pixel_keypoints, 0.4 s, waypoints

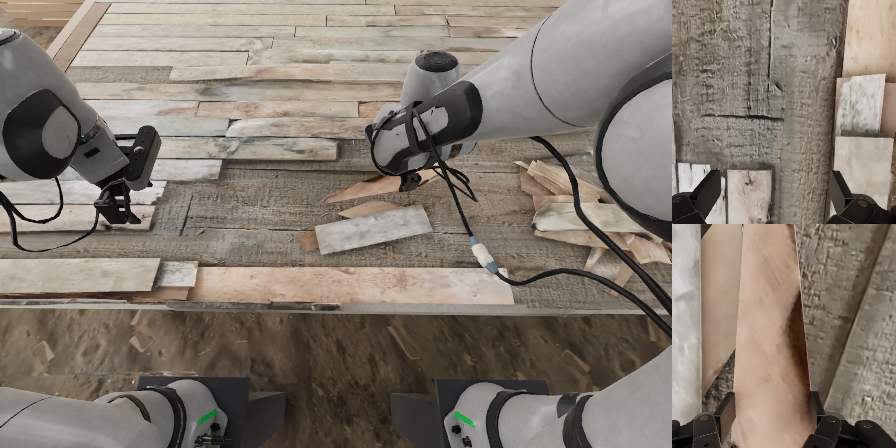R 167 -121 817, 0 42 91, -28 -87 40, 65. L -415 -42 653, -3 49 87, 3 87 -49, 90. Camera 706, 0 -46 -89

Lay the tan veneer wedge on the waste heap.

R572387489566445495557412488 L274417500301502503315442498
